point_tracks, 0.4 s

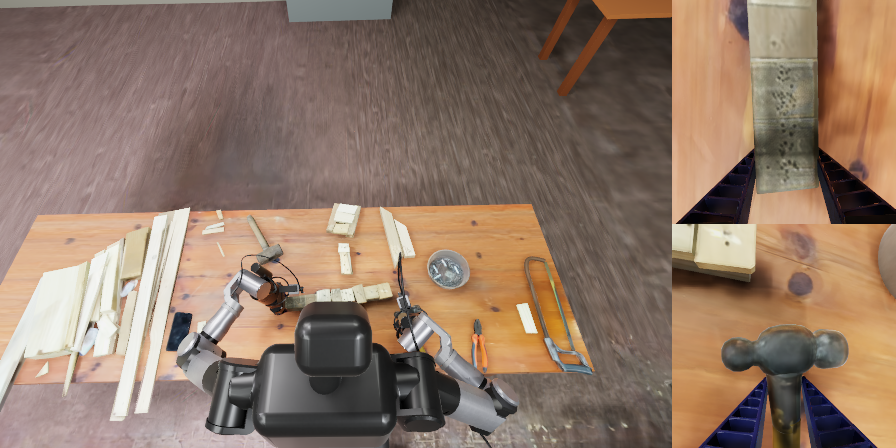R 285 373 1296, 8 9 99, 94 -33 -5, 34. L -203 332 1384, 36 44 82, 12 85 -51, 54. Camera 1378, -2 -52 -86
0: (414.1, 326.9, 1.177)
1: (402.8, 322.3, 1.298)
2: (416.1, 317.9, 1.295)
10: (272.0, 296.4, 1.286)
11: (287.4, 312.9, 1.365)
12: (286.6, 295.6, 1.403)

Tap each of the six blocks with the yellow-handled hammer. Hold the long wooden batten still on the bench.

0: (409.6, 330.9, 1.217)
1: (405.4, 324.5, 1.336)
2: (410.1, 322.8, 1.334)
10: (272.0, 296.4, 1.286)
11: (287.2, 308.0, 1.375)
12: (286.8, 300.3, 1.393)
